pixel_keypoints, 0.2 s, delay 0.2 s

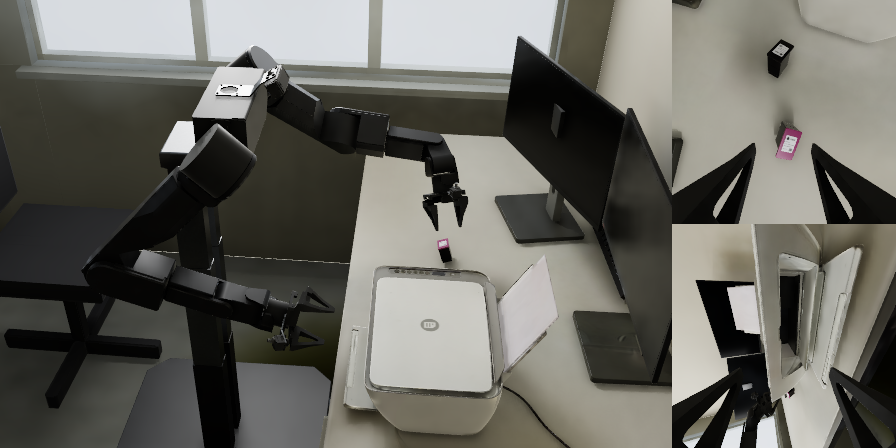R -26 228 1757, 96 26 5, -24 79 57, 98. L 305 2 2126, 14 99 9, -97 16 -20, 63. Base. Camera 1310, 0 -83 -56

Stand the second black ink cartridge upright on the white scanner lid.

R437631500494621499482680501 L605436503595505503625497504
